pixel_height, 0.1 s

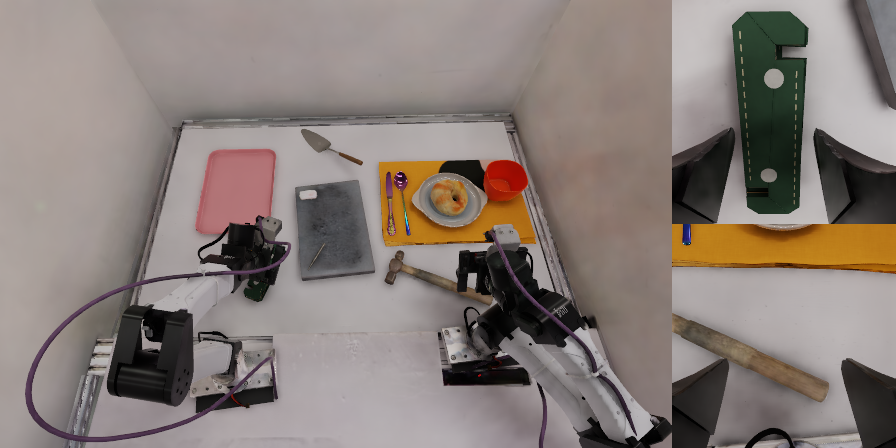R 331 832 335, 0 62 79, 100 -5 4, 92. L -208 913 376, 18 85 50, 94 0 -34, 66. Camera 954, -2 87 49, 100 2 0

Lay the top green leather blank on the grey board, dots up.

R480270122 L264268042500500500497
